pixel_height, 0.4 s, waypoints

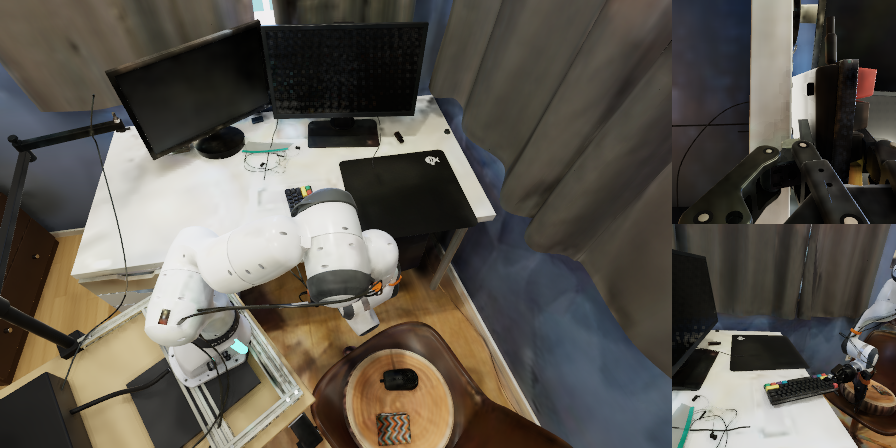R -72 1013 639, -49 2 87, -2 -100 1, 32. Camera 1039, 0 81 58, 100 0 0

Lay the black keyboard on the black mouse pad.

R364235058501510502468
